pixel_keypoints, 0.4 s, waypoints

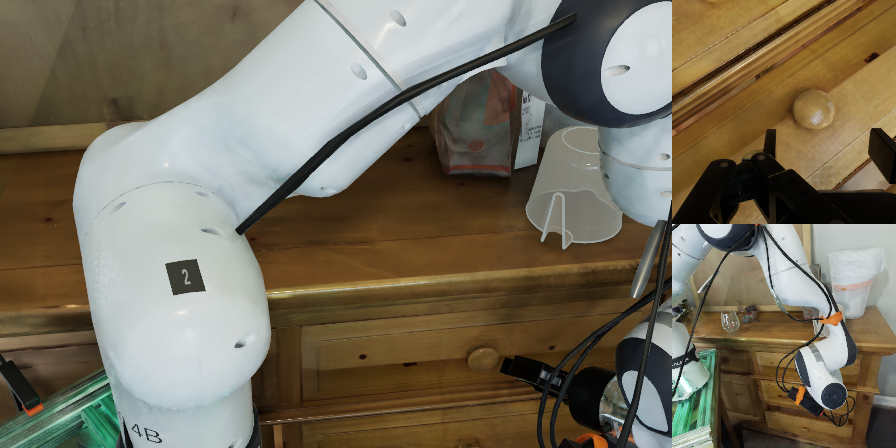R 256 205 1000, -45 -3 89, -80 -43 -42, 70. Camera 604, 0 -81 -58

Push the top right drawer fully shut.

R753758500708743499664711502
